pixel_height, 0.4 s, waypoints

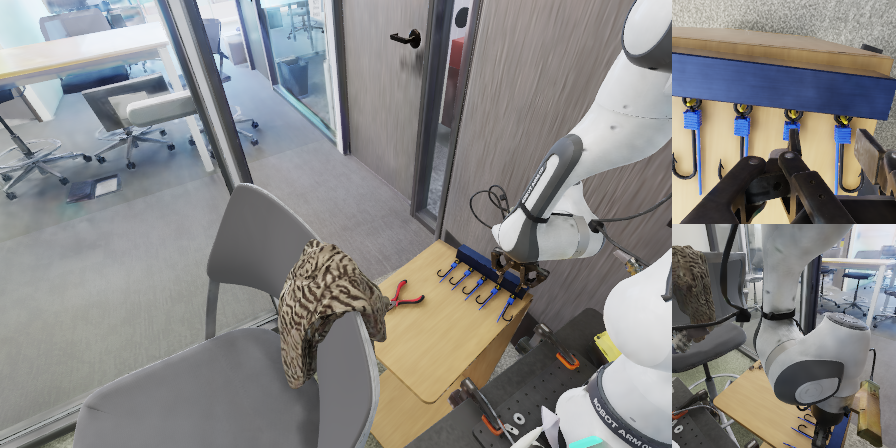R 409 763 556, -4 100 0, 71 3 -70, 45. Camera 840, -6 67 74, 100 9 0

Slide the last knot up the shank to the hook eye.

R500271139498501500542
